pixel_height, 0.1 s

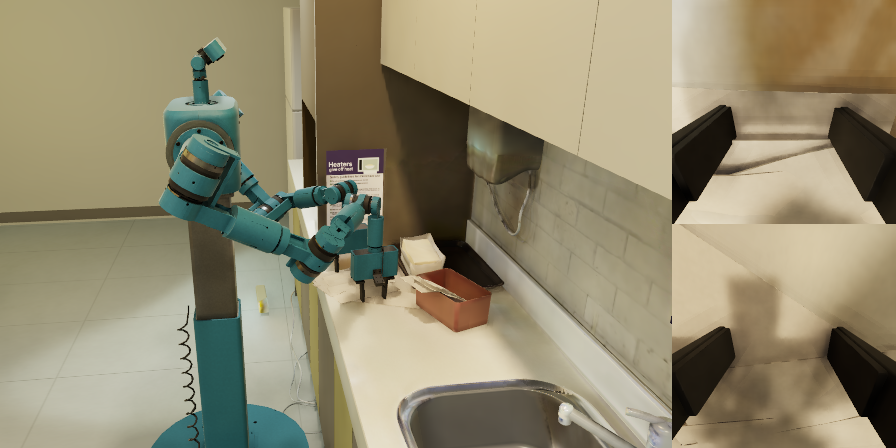R 116 870 1730, -1 100 2, -95 0 -30, 64. L 35 869 1935, -3 99 10, 94 -1 34, 61. Camera 884, 0 34 94, 100 0 0

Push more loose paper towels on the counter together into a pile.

R373296014500500500501 L347270015496501500499
